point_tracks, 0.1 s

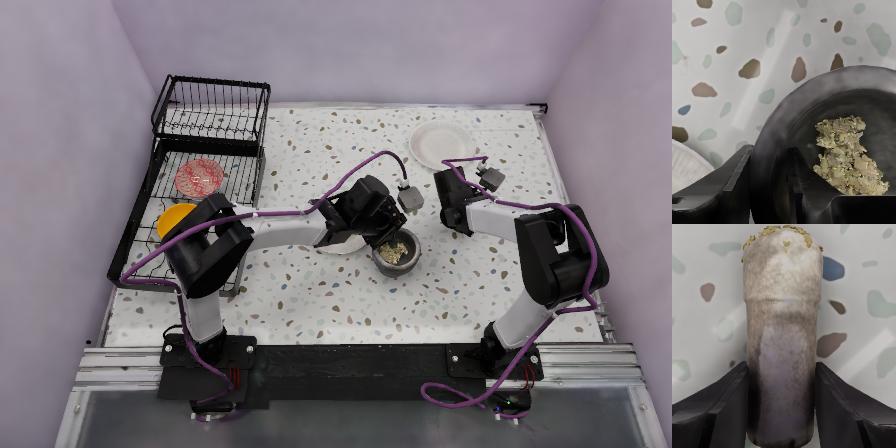R 325 -14 1062, 49 -13 86, 76 55 -35, 35. L 124 20 975, 69 3 73, 44 78 -45, 19. Camera 942, 1 -49 -87
0: (453.4, 224.8, 0.959)
1: (456.1, 212.5, 1.071)
2: (475.0, 224.5, 1.052)
10: (355.8, 231.9, 0.887)
11: (394.0, 239.4, 0.966)
12: (385.6, 226.0, 0.983)

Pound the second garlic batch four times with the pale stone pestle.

0: (460.9, 213.3, 0.922)
1: (467.9, 205.4, 1.029)
2: (475.0, 210.0, 1.023)
10: (355.8, 231.8, 0.887)
11: (392.0, 236.0, 0.970)
12: (387.6, 229.2, 0.979)
